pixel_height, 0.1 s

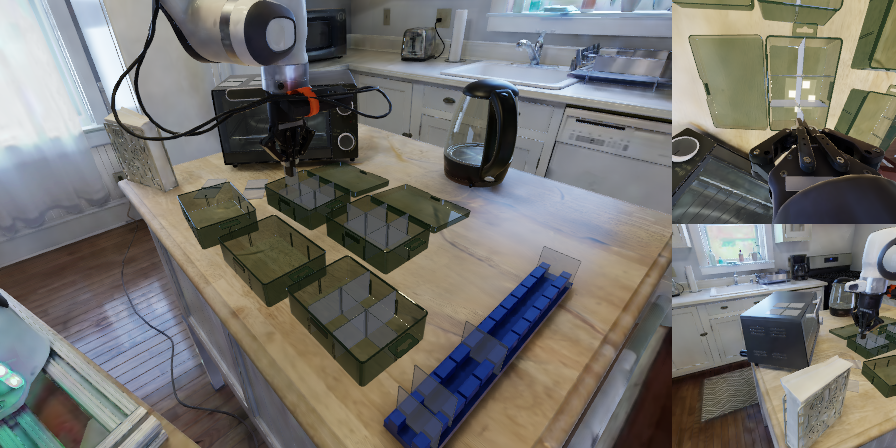R -110 310 702, -5 100 2, -72 -3 -69, 2. Camera 384, -2 54 84, 100 4 0

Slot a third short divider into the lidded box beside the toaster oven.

R290172069500500500498
